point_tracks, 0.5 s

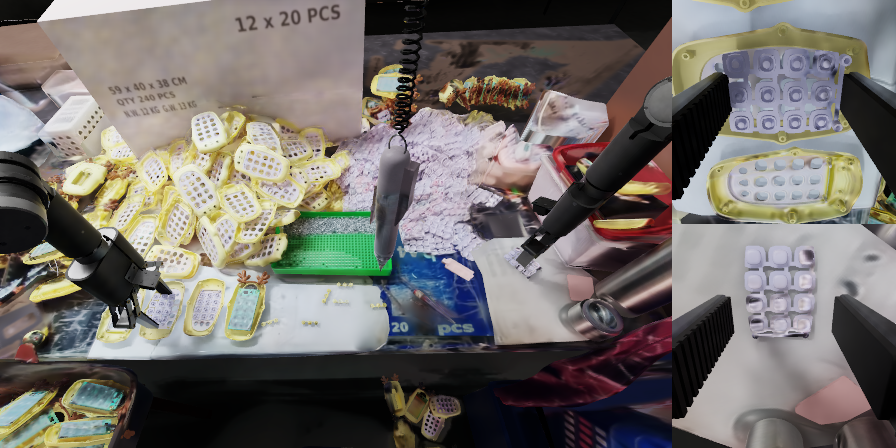R 391 57 614, 4 57 82, 83 -48 29, 54. L -338 160 591, 4 62 78, -4 78 -62, 59. Camera 597, -4 -57 -82
0: (567.7, 216.8, 0.516)
1: (521.2, 262.3, 0.604)
2: (545.3, 243.5, 0.625)
10: (122.0, 276.8, 0.497)
11: (150.0, 328.4, 0.566)
12: (166.4, 289.0, 0.616)

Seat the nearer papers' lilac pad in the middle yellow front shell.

0: (567.6, 216.8, 0.516)
1: (520.6, 262.6, 0.603)
2: (545.5, 243.2, 0.625)
10: (125.4, 279.5, 0.509)
11: (153.0, 328.7, 0.579)
12: (168.0, 291.7, 0.626)
